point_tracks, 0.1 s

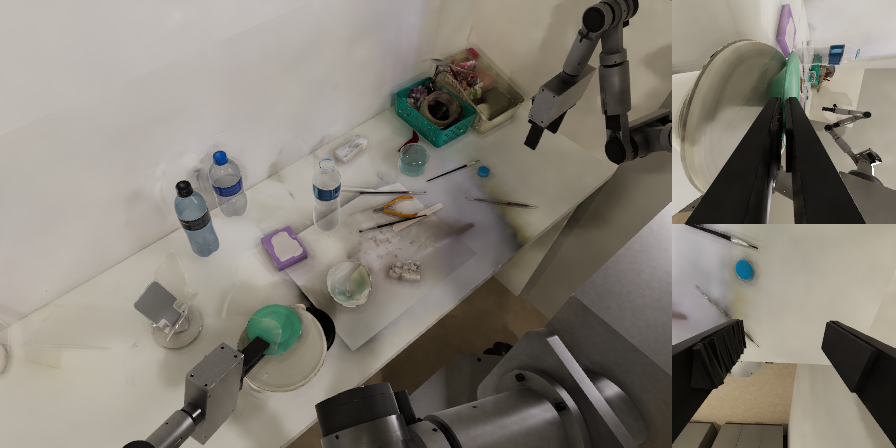R 486 -211 1146, 0 58 81, 75 -53 38, 72. L -139 223 874, 48 -40 78, 20 -81 -54, 3. Camera 952, 0 -58 -81
0: (561.4, 93.6, 1.049)
1: (530.3, 143.5, 1.129)
2: (553.5, 125.5, 1.164)
10: (213.3, 393.2, 0.780)
11: (259.3, 344.0, 0.867)
12: (257.8, 352.6, 0.880)

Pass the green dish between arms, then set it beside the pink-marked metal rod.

0: (548.4, 100.9, 1.038)
1: (518.6, 149.2, 1.124)
2: (539.8, 127.9, 1.158)
10: (215.2, 380.3, 0.773)
11: (263.1, 333.2, 0.859)
12: (261.7, 340.8, 0.870)
